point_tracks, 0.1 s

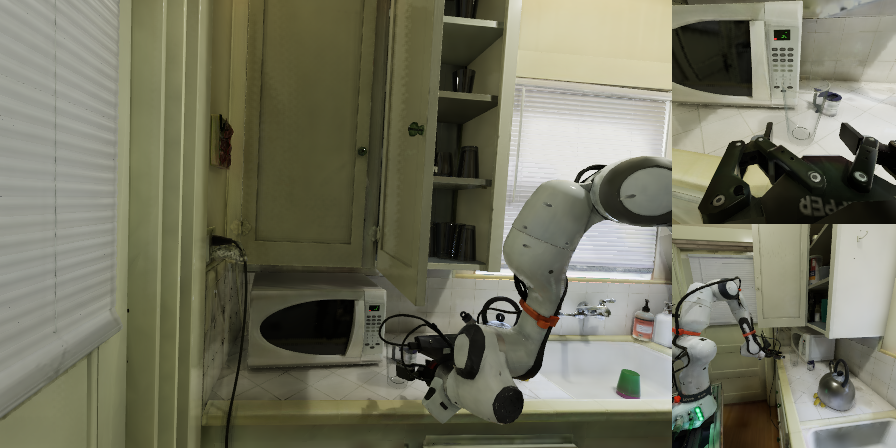R 214 394 915, -30 18 94, 95 6 30, 88. Camera 540, 6 -100 -5
0: (437.2, 375.0, 0.802)
1: (394.6, 365.2, 0.899)
2: (428.6, 362.8, 0.931)

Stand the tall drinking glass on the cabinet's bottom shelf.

0: (422.9, 371.5, 0.866)
1: (386.6, 363.1, 0.968)
2: (419.7, 361.1, 0.993)
